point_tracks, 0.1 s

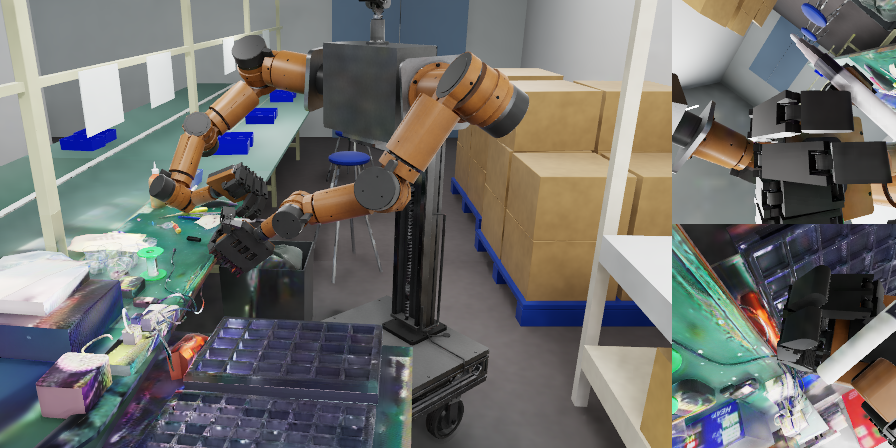R -253 -17 1795, 12 90 -41, -28 43 86, 8, tips -98 -83 139, -86 -99 141, -51 -99 132, -38 -91 42, -19 -109 34. L -329 -1 1791, -18 -64 75, -21 77 60, 39, tips -96 77 146, -96 116 150, -71 132 148, -37 91 42, -18 109 35. Base. Camera 766, 0 -94 -34
0: (249.4, 183.3, 1.845)
1: (252.6, 216.2, 1.783)
2: (251.1, 220.3, 1.807)
3: (-0.098, -0.083, 0.139)
4: (-0.086, -0.099, 0.141)
5: (-0.051, -0.099, 0.132)
6: (-0.038, -0.091, 0.042)
7: (-0.019, -0.109, 0.034)
10: (228.3, 250.6, 1.702)
11: (225.3, 231.1, 1.809)
12: (227.3, 216.1, 1.773)
13: (-0.096, 0.077, 0.146)
14: (-0.096, 0.116, 0.150)
15: (-0.071, 0.132, 0.148)
16: (-0.037, 0.091, 0.042)
17: (-0.018, 0.109, 0.035)
base: (0.000, 0.000, 0.000)

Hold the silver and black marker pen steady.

0: (249.4, 183.3, 1.845)
1: (252.6, 216.3, 1.784)
2: (251.1, 220.1, 1.807)
3: (-0.098, -0.084, 0.138)
4: (-0.086, -0.100, 0.141)
5: (-0.051, -0.098, 0.132)
10: (228.2, 249.2, 1.706)
11: (225.3, 229.7, 1.813)
12: (227.2, 215.1, 1.778)
14: (-0.096, 0.115, 0.150)
17: (-0.019, 0.109, 0.034)
base: (0.000, 0.000, 0.001)
